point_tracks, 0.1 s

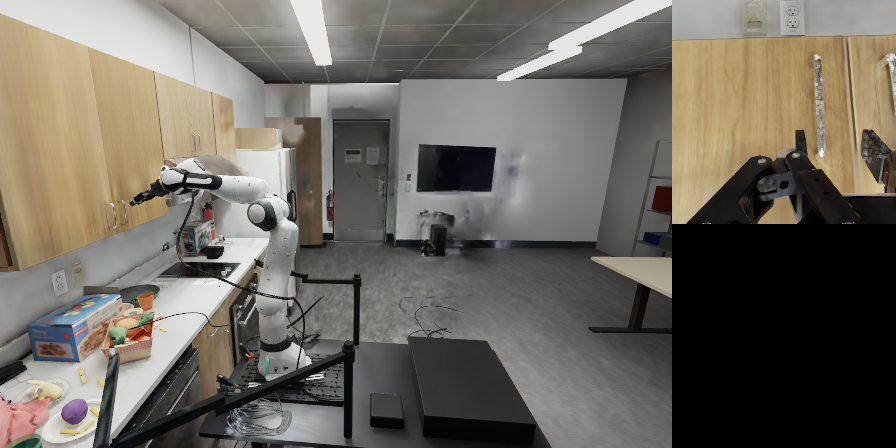R -888 -95 1484, -87 47 12, -2 22 -98, 45. Camera 887, 0 -97 -23
0: (157.7, 189.7, 1.469)
1: (140.1, 201.6, 1.516)
2: (131.3, 203.8, 1.453)

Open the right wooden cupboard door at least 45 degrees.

0: (152.5, 195.1, 1.476)
1: (134.7, 206.4, 1.519)
2: (126.8, 208.7, 1.465)
